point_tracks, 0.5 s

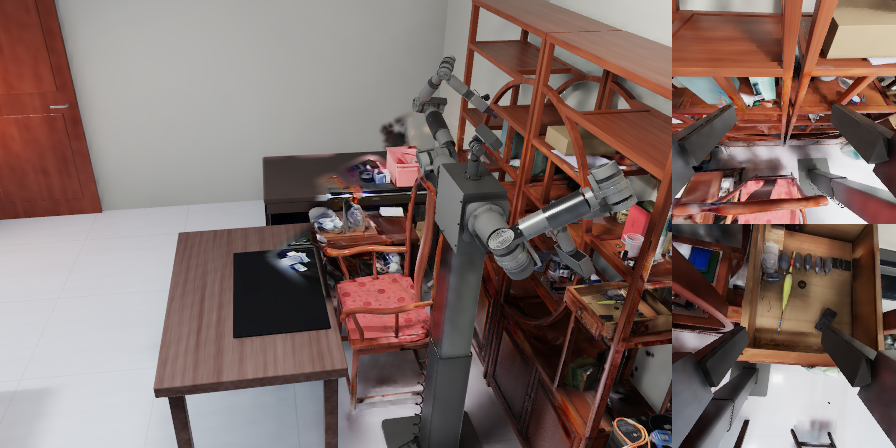R 943 210 2206, 53 71 46, 27 38 -89, 60. L 702 -500 2629, 78 50 38, 13 47 -87, 80. Camera 1428, 0 -87 -50
0: (574.0, 257.8, 2.150)
1: (577.9, 274.6, 2.241)
2: (591.5, 284.4, 2.170)
10: (472.8, 98.1, 2.584)
11: (495.2, 116.8, 2.585)
12: (487.2, 110.1, 2.673)

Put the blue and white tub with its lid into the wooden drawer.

0: (548.0, 218.9, 2.245)
1: (546.7, 227.1, 2.361)
2: (563.2, 236.5, 2.309)
10: (472.8, 98.0, 2.584)
11: (495.2, 116.8, 2.585)
12: (487.2, 110.2, 2.673)
